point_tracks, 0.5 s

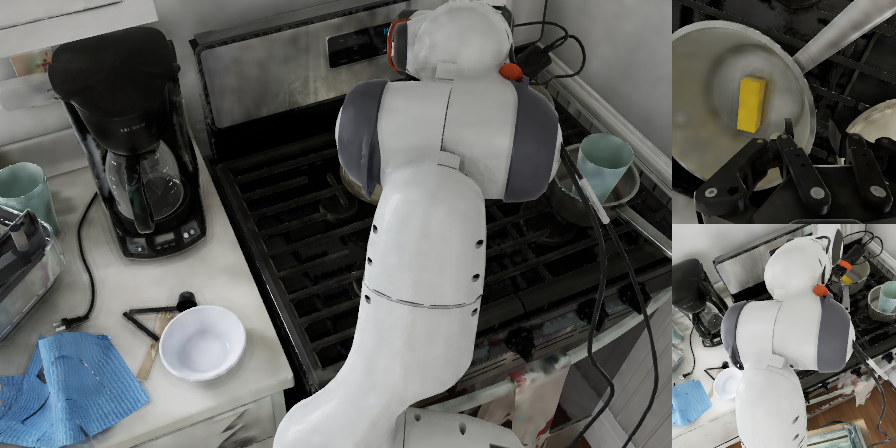R 259 -195 1267, 15 54 83, -72 63 -29, 40. Camera 969, -1 -66 -76
0: (474.7, 74.5, 1.168)
1: (483.6, 111.5, 1.276)
2: (462.5, 130.1, 1.259)

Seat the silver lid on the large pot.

0: (454.6, 63.3, 1.115)
1: (464.8, 103.9, 1.222)
2: (435.7, 116.4, 1.214)
